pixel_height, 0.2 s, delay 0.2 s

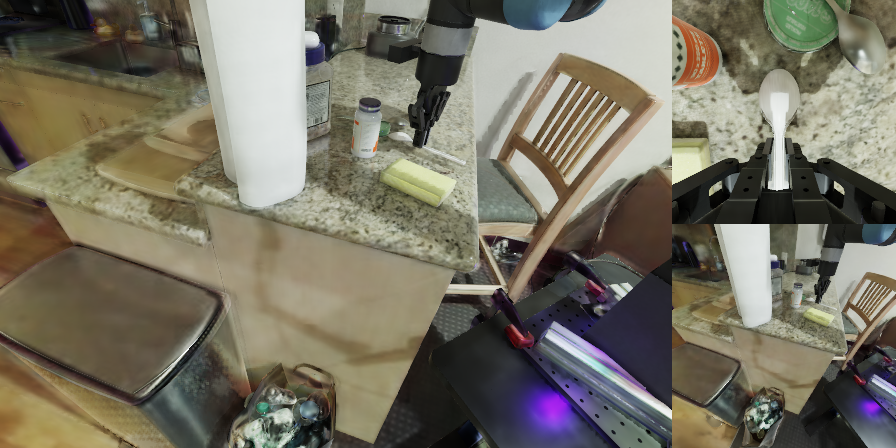R 189 284 601, 1 100 -1, 63 0 78, 10. Camera 323, 4 66 75, 100 -6 0

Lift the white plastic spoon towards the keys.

R432093108500500500490
